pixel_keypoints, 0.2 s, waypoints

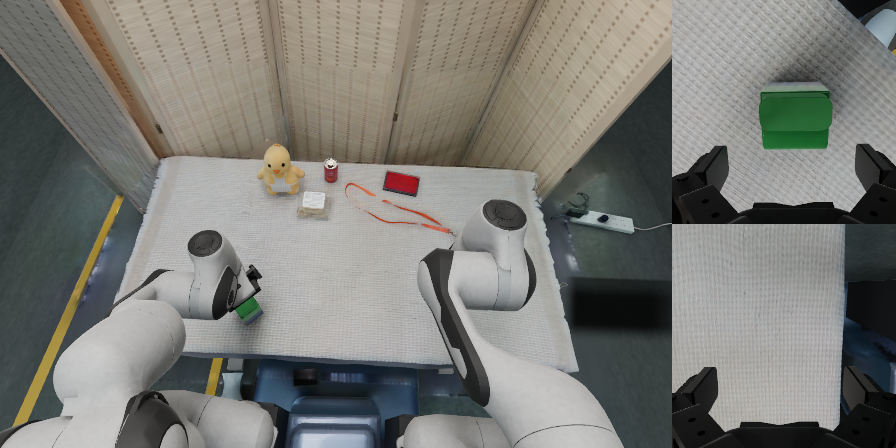R 274 147 888, 0 50 87, -7 87 -50, 85. L -267 198 1044, 0 49 87, -77 55 -31, 85. Camera 1147, 1 -49 -87

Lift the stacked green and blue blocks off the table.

L395584503389624502421590502
